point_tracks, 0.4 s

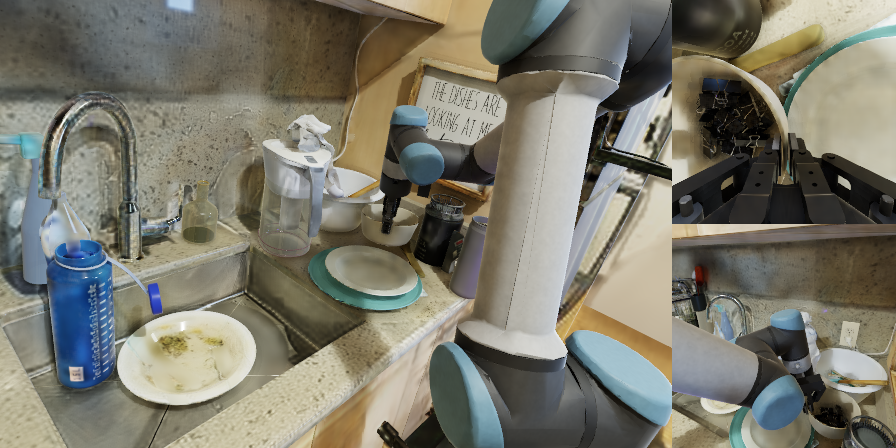R 129 4 1024, -9 80 59, -25 56 -79, 6. Camera 666, 18 -90 -41
0: (395.5, 185.1, 0.953)
1: (387.8, 222.8, 1.034)
2: (386.2, 228.7, 1.014)

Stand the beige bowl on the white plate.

0: (391.2, 182.6, 0.891)
1: (385.2, 226.0, 0.964)
2: (383.8, 230.4, 0.947)
